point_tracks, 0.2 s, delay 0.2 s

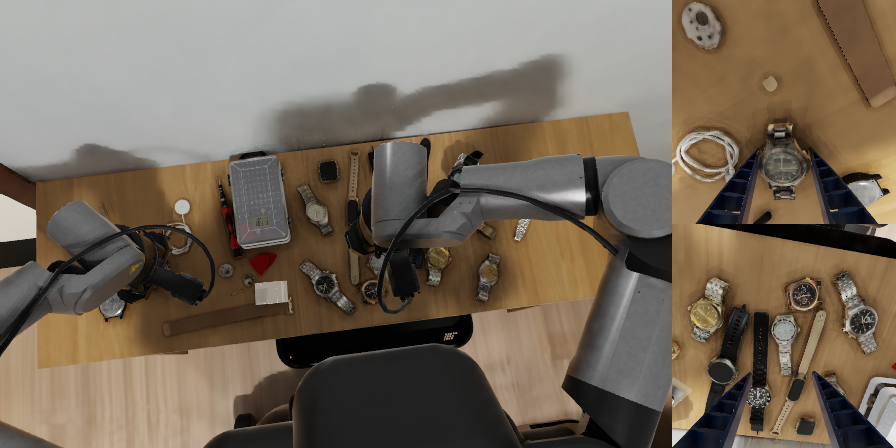R 74 26 953, 0 22 98, -96 29 -6, 59. L -326 91 1022, 1 22 98, -38 90 -20, 47. Camera 1031, 0 -22 -97
0: (385.3, 223.4, 0.836)
1: (401.3, 232.3, 0.956)
2: (357.4, 245.7, 0.951)
10: (133.3, 264.1, 0.905)
11: (148.7, 291.2, 1.015)
12: (165.1, 257.1, 1.029)

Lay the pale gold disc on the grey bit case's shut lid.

0: (385.3, 223.4, 0.837)
1: (401.7, 232.3, 0.956)
2: (356.9, 246.0, 0.951)
10: (133.5, 263.3, 0.906)
11: (146.8, 294.1, 1.015)
12: (167.2, 252.6, 1.031)
